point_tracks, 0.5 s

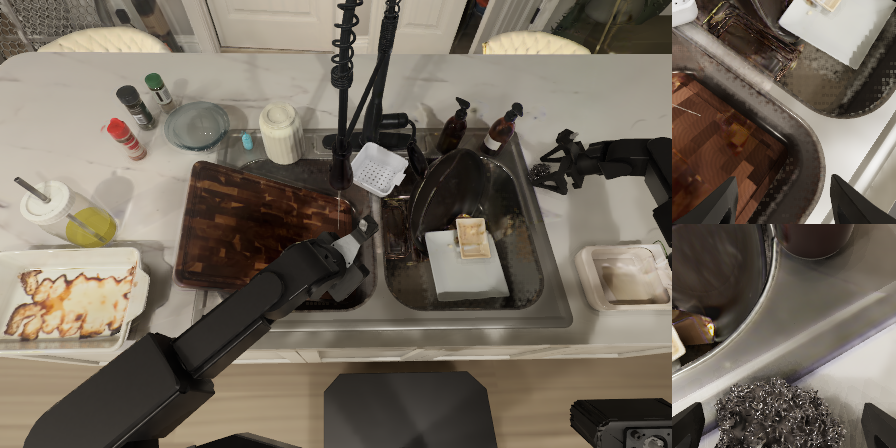R 532 -138 900, -57 5 82, 48 -79 38, 83. L 31 72 646, 44 4 90, 63 70 -34, 50. Camera 950, 1 -43 -90
0: (595.8, 161.9, 0.801)
1: (535.8, 185.8, 0.880)
2: (546.0, 156.7, 0.920)
10: (321.9, 267.5, 0.538)
11: (364.8, 276.8, 0.634)
12: (340.6, 249.1, 0.657)

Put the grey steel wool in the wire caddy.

0: (595.5, 161.5, 0.801)
1: (536.4, 182.7, 0.883)
2: (544.9, 158.8, 0.915)
10: (322.0, 267.4, 0.538)
11: (364.9, 276.8, 0.634)
12: (340.7, 249.1, 0.657)
